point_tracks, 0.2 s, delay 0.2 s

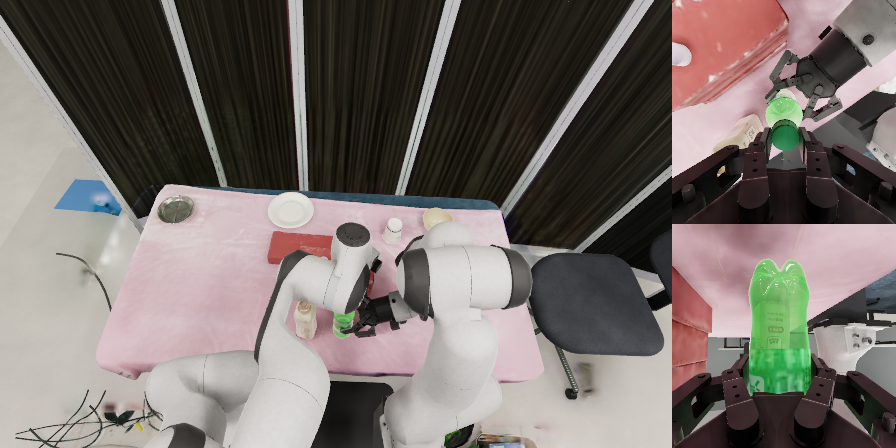R 22 293 1137, -94 29 18, 14 82 -56, 57. L 27 207 1013, -2 57 82, 79 51 -33, 28. Camera 1204, 3 -57 -82
0: (381.0, 310.1, 1.116)
1: (341.3, 307.9, 1.159)
2: (345.2, 332.1, 1.116)
10: (348.0, 280.4, 0.915)
11: (352.9, 305.3, 1.005)
12: (338.7, 295.0, 1.021)

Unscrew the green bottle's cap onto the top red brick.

0: (380.9, 310.5, 1.118)
1: (342.3, 314.6, 1.150)
2: (344.2, 326.3, 1.129)
10: (348.6, 279.9, 0.910)
11: (349.6, 300.3, 1.008)
12: (342.4, 298.6, 1.010)
